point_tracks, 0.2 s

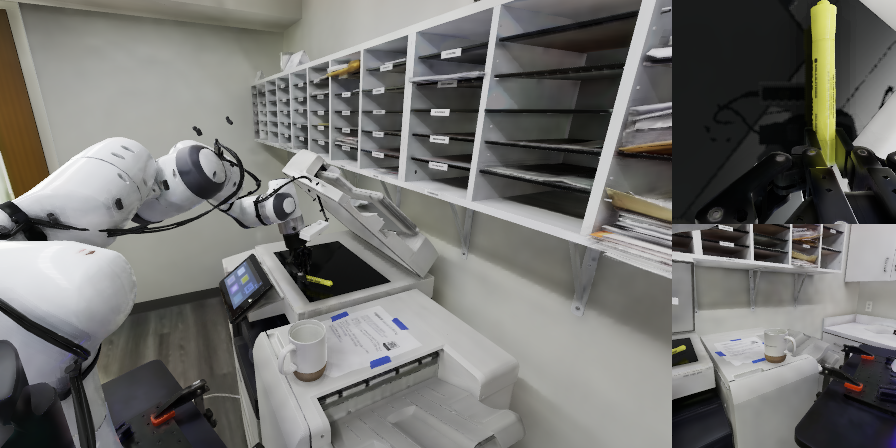R -107 182 1149, 23 95 22, -45 30 -84, 18. Camera 592, 0 -95 -32
0: (296.4, 244.2, 1.123)
1: (308.1, 274.0, 1.165)
2: (302.4, 278.7, 1.133)

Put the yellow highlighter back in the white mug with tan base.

0: (286.9, 234.1, 1.065)
1: (295.7, 266.8, 1.106)
2: (292.2, 269.4, 1.089)
